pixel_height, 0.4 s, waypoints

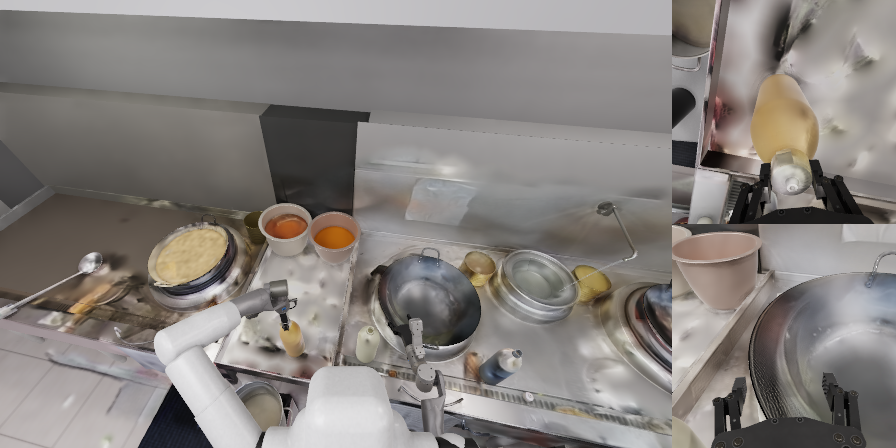R 268 1082 513, -13 26 96, 99 -1 14, 72. L -199 1062 484, 0 100 2, -16 -2 99, 36. Camera 1324, 0 71 70, 100 0 0

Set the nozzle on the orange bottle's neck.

L287325255497524498464
